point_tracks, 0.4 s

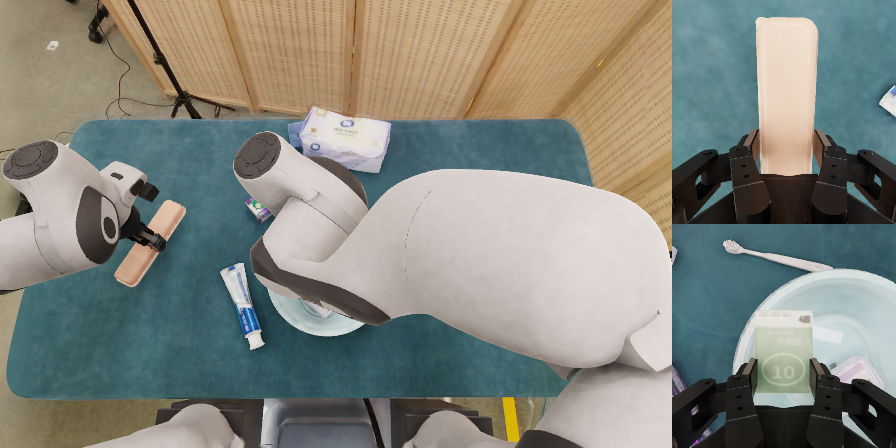R -21 14 764, 24 31 92, 23 90 -36, 43. L -399 36 787, 0 37 93, 91 39 -15, 47. Camera 859, 0 -36 -93
0: (307.8, 211.2, 0.653)
1: (322.5, 217.4, 0.775)
2: (329.3, 245.1, 0.752)
10: (117.1, 219.4, 0.675)
11: (161.2, 247.4, 0.782)
12: (134.8, 234.7, 0.792)

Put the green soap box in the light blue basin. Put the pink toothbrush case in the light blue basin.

0: (317.3, 246.6, 0.657)
1: (329.3, 250.8, 0.775)
2: (335.5, 259.2, 0.768)
10: (117.0, 219.4, 0.675)
11: (153.2, 243.6, 0.785)
12: (142.6, 238.5, 0.789)
